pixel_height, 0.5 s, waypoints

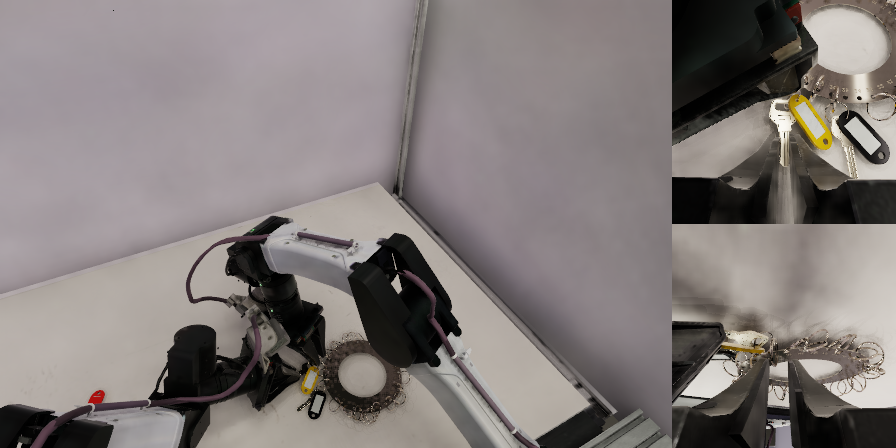R -36 680 421, 16 98 -10, 51 0 86, 16. L -73 687 390, 80 33 50, 53 -2 -85, 6. Camera 714, 0 66 75, 100 0 0

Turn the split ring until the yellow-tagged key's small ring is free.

R315358027499500499499 L293372027500500500494
